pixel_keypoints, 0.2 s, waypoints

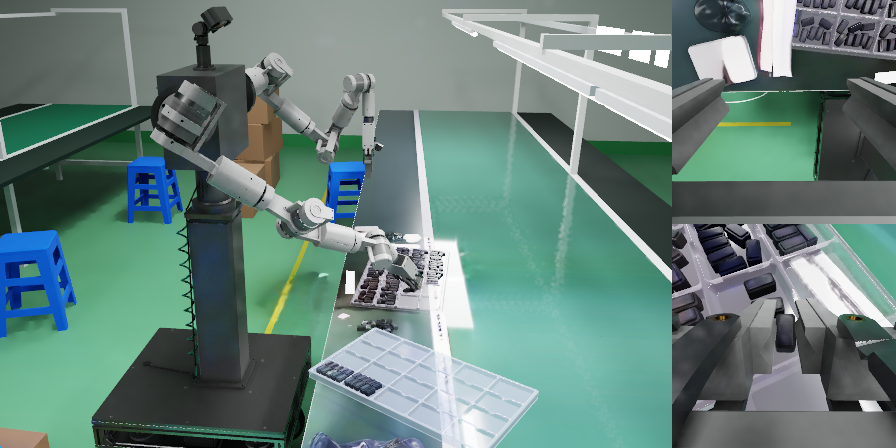R 260 198 2032, 43 46 78, 80 21 -56, 13. L 124 -187 2333, 2 94 34, -12 34 -94, 74. Camera 923, 0 -94 -34

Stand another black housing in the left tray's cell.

R566567500572587502584592498 L532380501532431501533422501
